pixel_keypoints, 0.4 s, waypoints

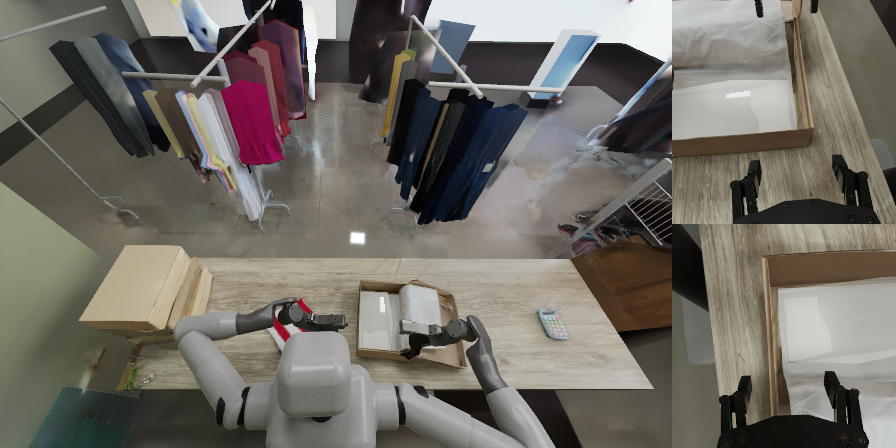R 257 458 971, -55 47 69, 12 -77 62, 72. L 31 434 989, 75 48 46, -10 77 -63, 71. Camera 1214, 1 -63 -78

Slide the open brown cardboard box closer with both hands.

R593674497568703492566660500 L485654496508688493510647501
